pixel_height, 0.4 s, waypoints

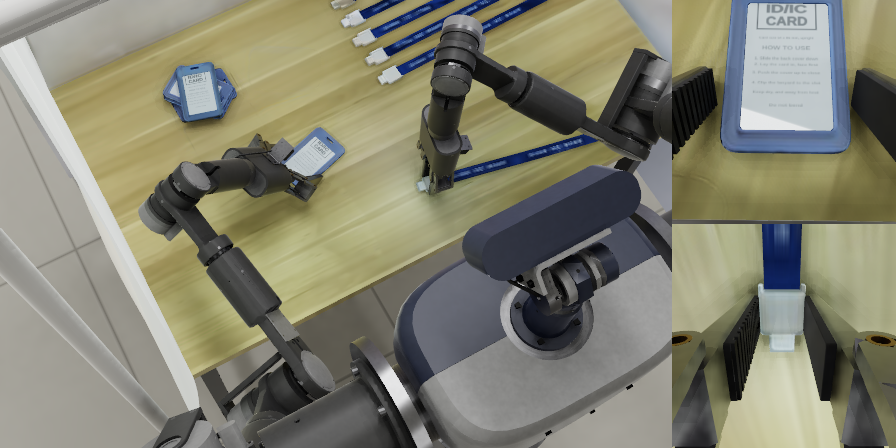R 163 1501 673, 1 100 0, 30 0 -95, 25. L -59 1511 706, 43 79 44, 71 0 -70, 74. Camera 1518, 0 93 37, 100 0 0

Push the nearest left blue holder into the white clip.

R432180017500500500490 L302165008500500500484
